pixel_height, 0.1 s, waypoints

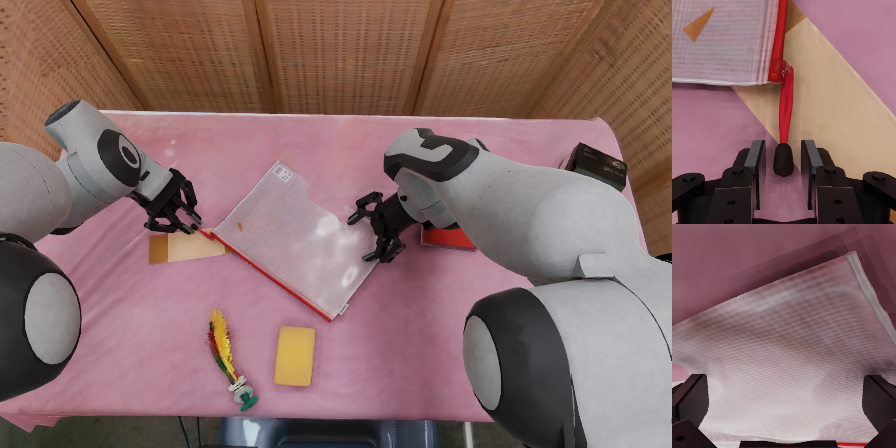R 54 835 295, -65 72 -24, 34 -1 -94, 85. L -320 825 332, 35 91 -21, -50 -1 -86, 21. Camera 851, 1 93 37, 100 -1 0

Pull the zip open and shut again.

R364241032499499496499 L187221052499499499529
